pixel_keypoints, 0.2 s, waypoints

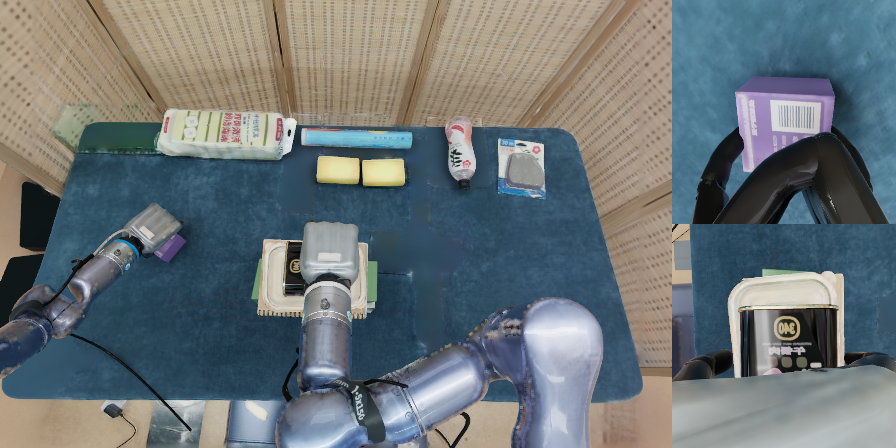R -37 70 598, -38 35 86, 5 -92 40, 92, tips -12 79 135, -18 156 142, -26 78 90, -36 77 70, -51 84 60. L -416 42 864, -9 47 88, 53 -72 44, 61, tips 24 83 125, 42 134 141, 37 73 85, 46 78 65, 62 74 56. Camera 859, 1 -36 -93

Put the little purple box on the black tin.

R506523462474612465480508471t500501499i500500500l500500500 L307486487330516478320532501
